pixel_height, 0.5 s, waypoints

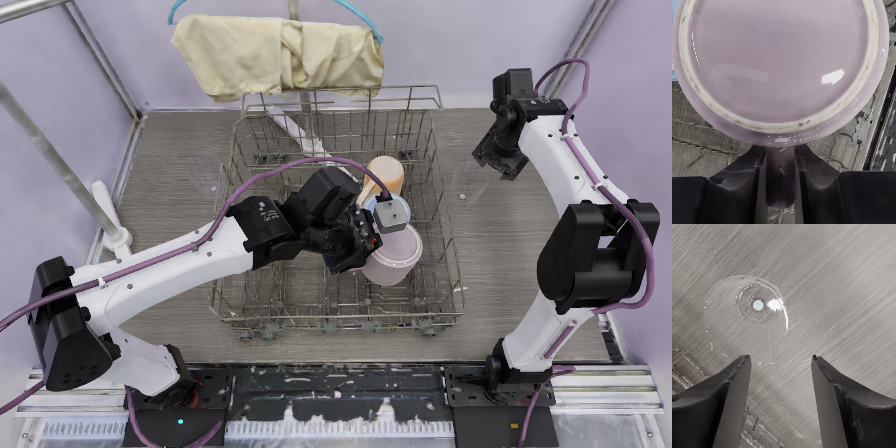R 328 687 530, 32 84 43, 75 4 -66, 44. L 35 655 307, 67 71 20, 27 1 -96, 15. Camera 856, -1 87 50, 100 1 0

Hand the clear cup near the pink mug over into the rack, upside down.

R487181095499499500493 L359269139506501504485
